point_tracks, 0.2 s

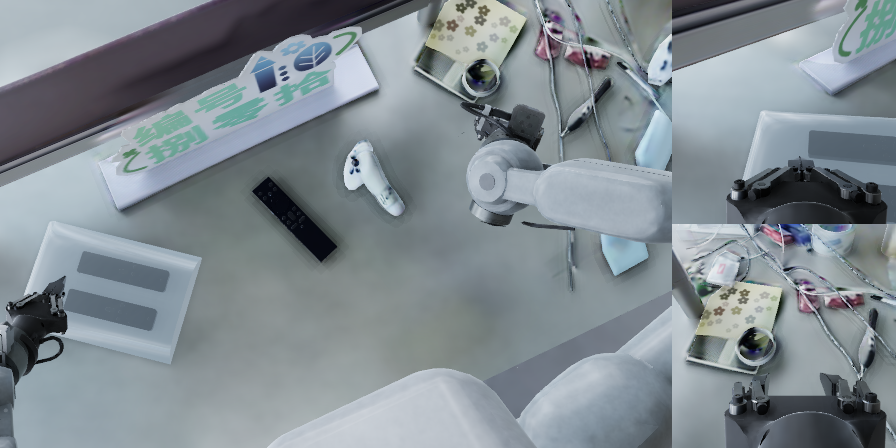R 280 -173 1331, 19 -38 90, 94 33 -6, 59. L -437 90 1317, 11 -50 86, 99 15 -4, 0. Camera 1330, 0 -25 -97
0: (508.8, 138.2, 1.223)
1: (485.5, 109.3, 1.334)
2: (532.3, 124.9, 1.329)
10: (31.9, 325.2, 1.214)
11: (69.9, 280.9, 1.317)
12: (57.7, 279.0, 1.318)

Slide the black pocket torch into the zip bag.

0: (546.9, 141.5, 1.235)
1: (537.1, 112.3, 1.346)
2: (578.6, 139.0, 1.334)
10: (32.0, 325.1, 1.214)
11: (70.0, 280.9, 1.317)
12: (57.9, 279.0, 1.318)
